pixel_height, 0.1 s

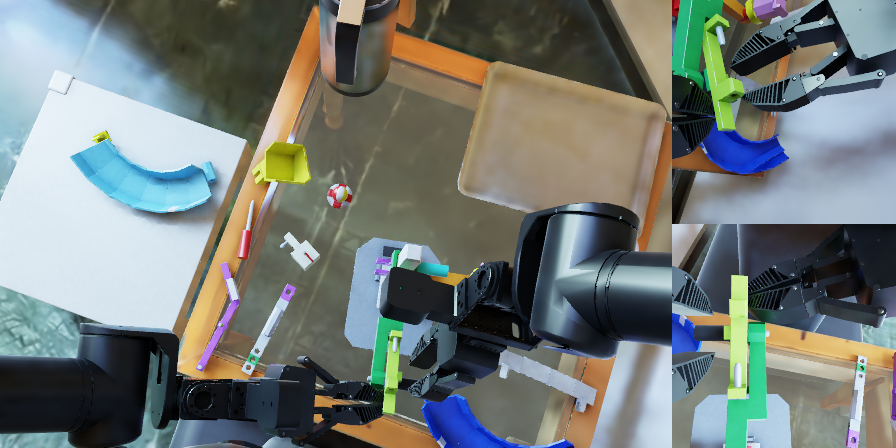R 107 934 -13, -35 86 -38, 10 43 90, 30. L 51 945 -47, 90 43 -5, -6 0 -100, 0. Camera 1086, 0 98 19, 100 0 0

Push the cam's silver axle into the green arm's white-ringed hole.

R422364180495496496501 L377403141500500500501
